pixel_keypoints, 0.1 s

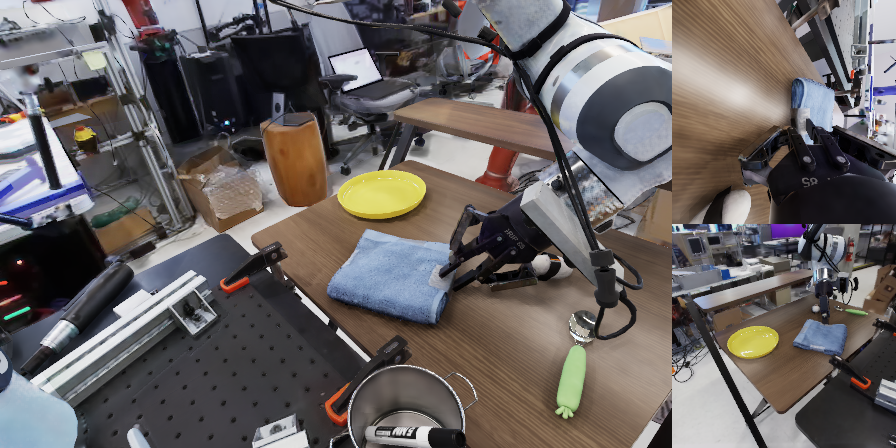R 169 76 557, -63 60 49, -71 -70 -5, 23. Camera 411, -15 -83 -54

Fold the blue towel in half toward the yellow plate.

R685505502619585504608572506
